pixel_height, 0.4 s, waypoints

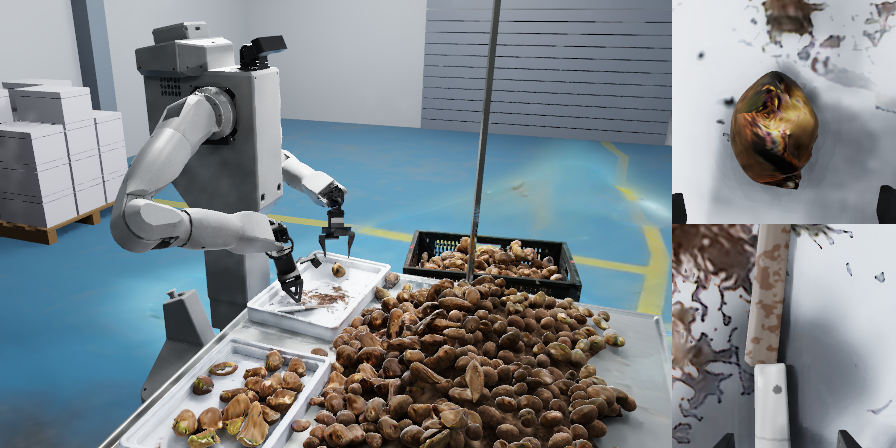R -121 817 1601, 27 96 5, 22 -1 -98, 42. L 3 801 1888, 3 80 -61, -100 -1 -6, 78. Camera 886, 0 34 94, 100 0 0

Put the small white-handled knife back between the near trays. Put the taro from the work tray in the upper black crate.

R295306034501500501501 L339270042499502499501
